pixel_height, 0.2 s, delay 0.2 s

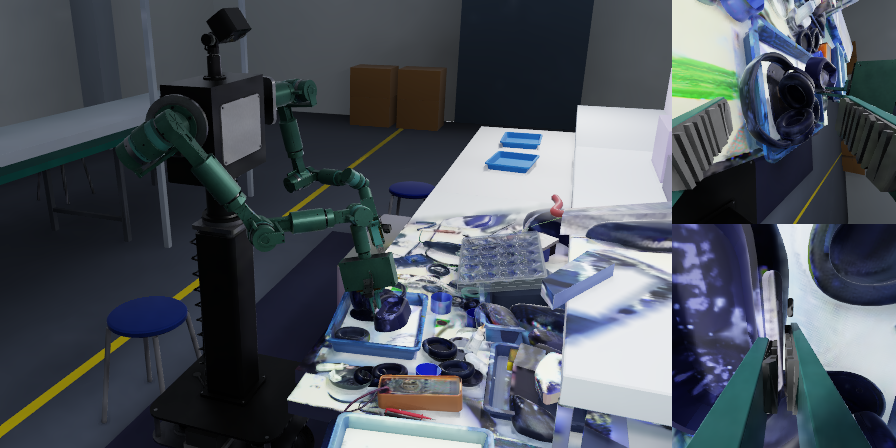R 120 862 1634, 23 97 -12, -93 25 26, 5. L 146 796 1943, 17 50 -85, -22 -82 -52, 69. Camera 950, 0 34 94, 100 0 0

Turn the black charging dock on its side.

R381310110474416504495 L380249154500500500501
